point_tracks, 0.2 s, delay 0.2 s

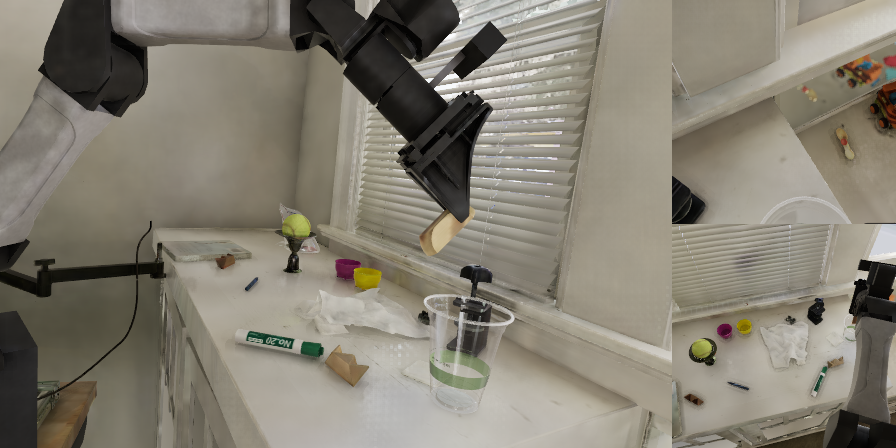R 132 -14 471, 71 70 8, -1 11 -99, 15. Camera 248, 10 -99 -14
0: (379.6, 132.9, 0.462)
1: (451.1, 209.8, 0.488)
2: (459.7, 212.4, 0.453)

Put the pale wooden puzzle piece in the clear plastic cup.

0: (398.2, 154.8, 0.450)
1: (472.7, 232.6, 0.471)
2: (480.3, 236.8, 0.441)
